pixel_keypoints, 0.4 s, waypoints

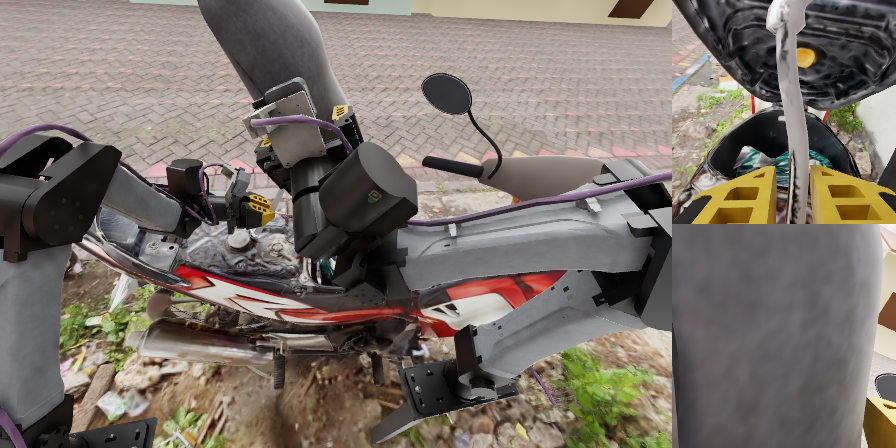R -37 -135 378, -13 -84 53, 94 -28 -21, 77. L -152 -29 635, 97 5 23, 14 64 -75, 13. Camera 561, 11 -69 -71

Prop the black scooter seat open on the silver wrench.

R472463524438382524495343516 L379472500434479495435472482
